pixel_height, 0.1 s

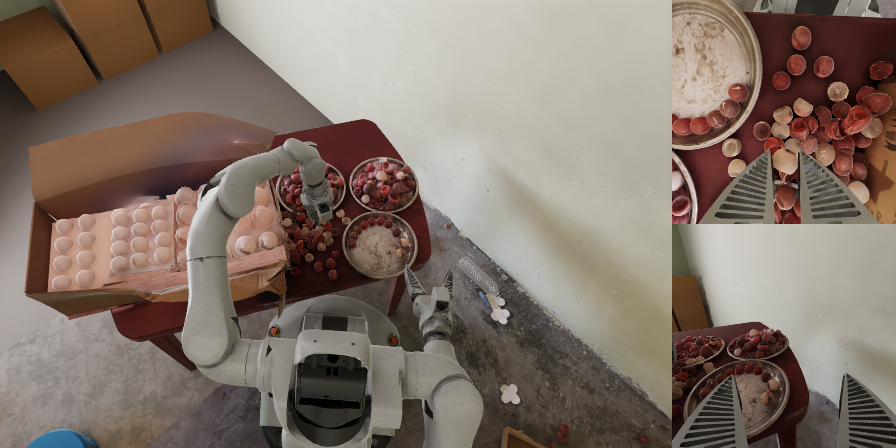R 300 1127 494, 9 35 93, 100 0 -9, 119. L -22 1233 726, 9 100 2, -93 9 -36, 29. Camera 1328, 2 87 50, 100 -2 0

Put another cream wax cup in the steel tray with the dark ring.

L334218126502499488496
